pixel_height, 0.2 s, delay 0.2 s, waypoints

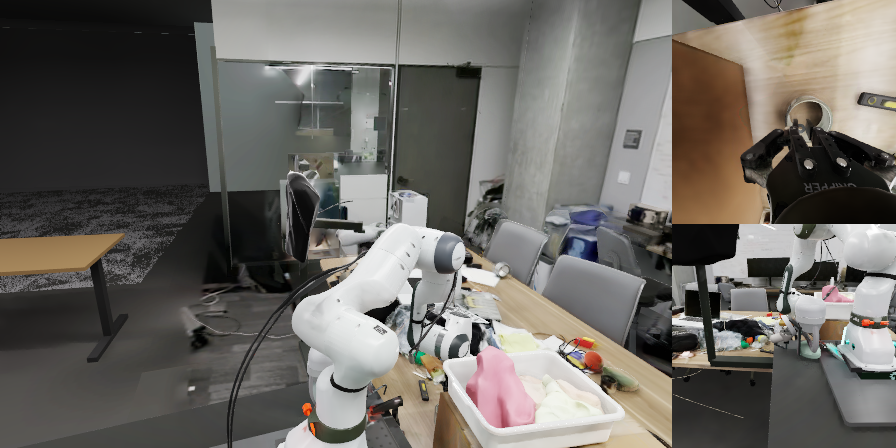R 391 964 1047, -5 99 -12, -12 12 99, 17. Camera 1029, 0 28 96, 100 0 0

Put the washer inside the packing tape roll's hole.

R450417033500500500484
